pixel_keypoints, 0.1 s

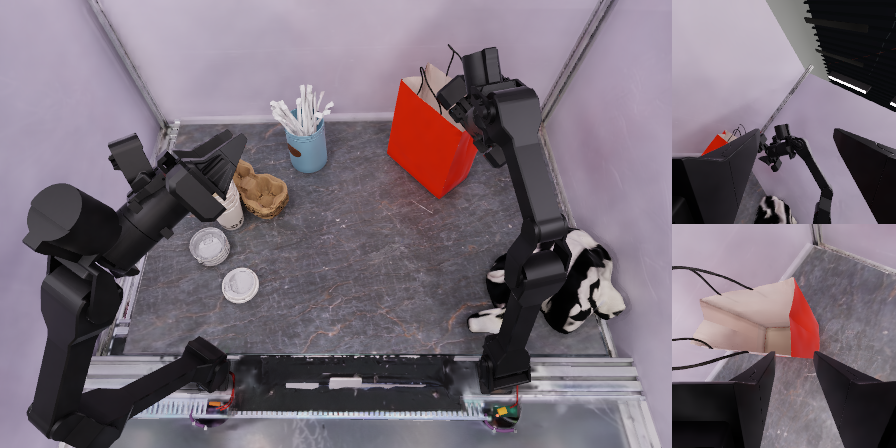R 282 -203 860, 17 -14 98, 63 77 0, 35. L -129 -101 507, 69 -71 15, 45 26 -86, 68. Camera 971, -4 -49 -87

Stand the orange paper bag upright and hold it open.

R645345500626337500644371500 L347440565431355612400351591
